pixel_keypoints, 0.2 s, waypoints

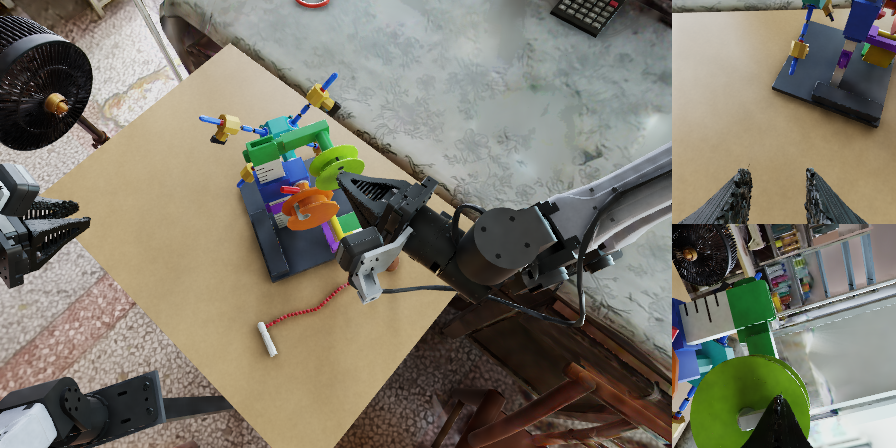R 14 -50 490, -78 -58 23, 18 -57 -80, 0. L -324 -9 516, 58 -29 76, 70 66 -28, 29. Camera 709, -2 -37 -93

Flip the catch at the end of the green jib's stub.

R600532498514447502518431501 L129544496255522501232479505
